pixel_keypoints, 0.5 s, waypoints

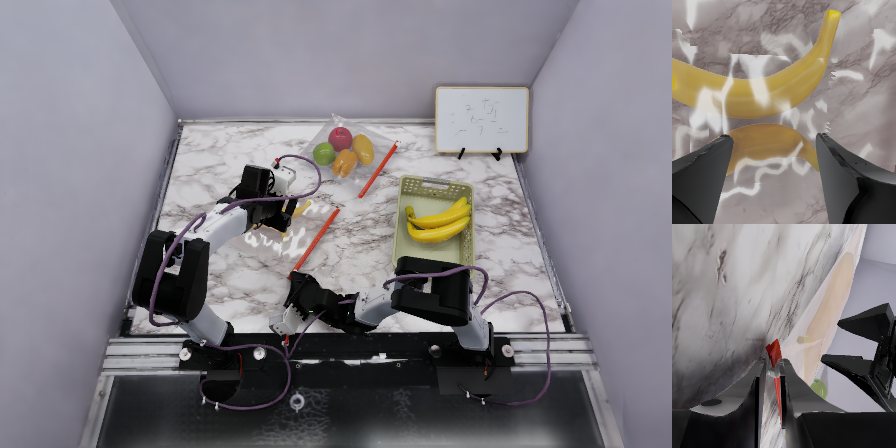R -112 145 981, -73 -21 65, -39 -66 -65, 13. L -164 -24 1033, 29 -11 95, 88 41 -22, 67. Camera 951, 1 -49 -87

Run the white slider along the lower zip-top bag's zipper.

R487607494457590491453583497 L420497503452501505428484503
